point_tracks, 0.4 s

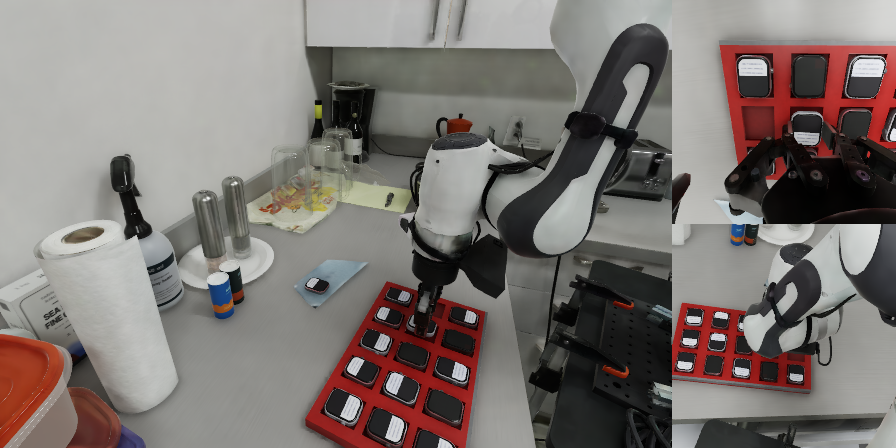R 162 183 605, -1 88 48, -45 43 -79, 41. Camera 483, 2 -88 -48
0: (433.7, 270.3, 0.547)
1: (427.2, 312.0, 0.629)
2: (419.4, 333.9, 0.581)

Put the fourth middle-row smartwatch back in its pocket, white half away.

0: (434.6, 274.3, 0.549)
1: (425.6, 322.2, 0.615)
2: (422.9, 329.9, 0.598)
